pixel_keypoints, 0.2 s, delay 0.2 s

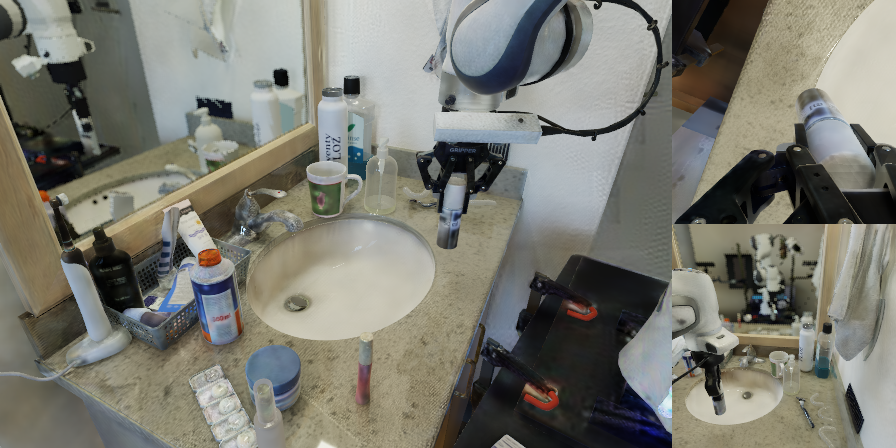R 194 -31 723, 0 86 52, -100 -5 7, 36. Camera 502, -1 -86 -51

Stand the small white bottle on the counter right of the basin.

R634351663631442650620441648
